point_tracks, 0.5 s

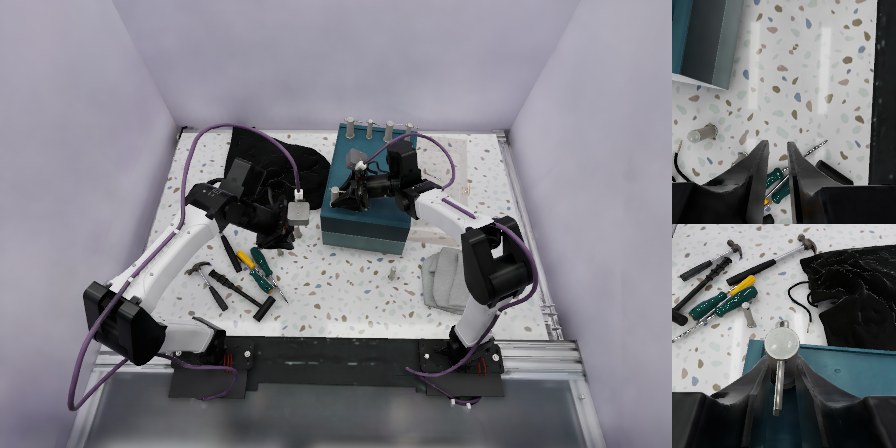R -2 -63 944, -97 7 22, 5 -86 50, 20. L -104 42 876, 73 33 60, 3 86 -51, 13. Camera 979, -1 -50 -87
0: (382.9, 194.7, 0.917)
1: (334.6, 205.5, 0.934)
2: (335.4, 192.4, 0.954)
10: (246.5, 225.0, 0.804)
11: (291.2, 248.2, 0.868)
12: (291.6, 235.6, 0.884)

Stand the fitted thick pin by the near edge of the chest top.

0: (381.1, 196.4, 0.925)
1: (333.9, 204.8, 0.950)
2: (334.3, 198.2, 0.960)
10: (246.4, 225.3, 0.804)
11: (291.0, 248.4, 0.868)
12: (291.4, 235.9, 0.884)
